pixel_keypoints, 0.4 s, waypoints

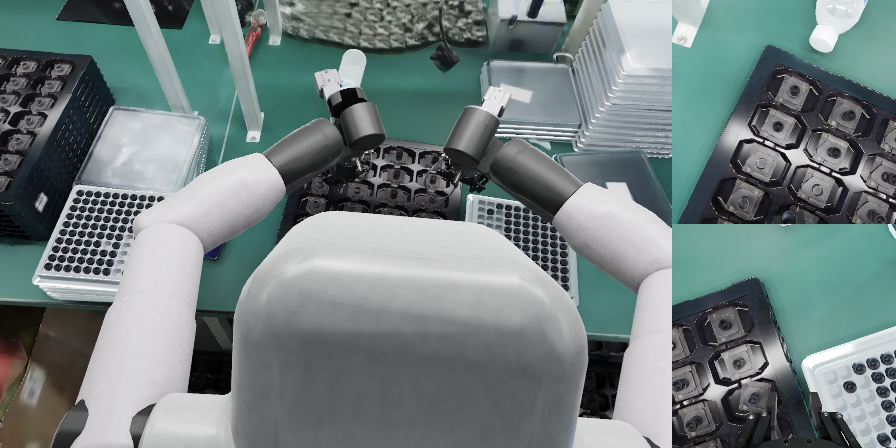R 252 -80 999, 18 21 96, 86 44 -26, 31. L 10 -87 1013, -7 29 96, 96 -24 14, 13. Camera 903, 0 -52 -85

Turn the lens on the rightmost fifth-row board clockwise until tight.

R666421475646432480674448479 L533394535530432530519439528
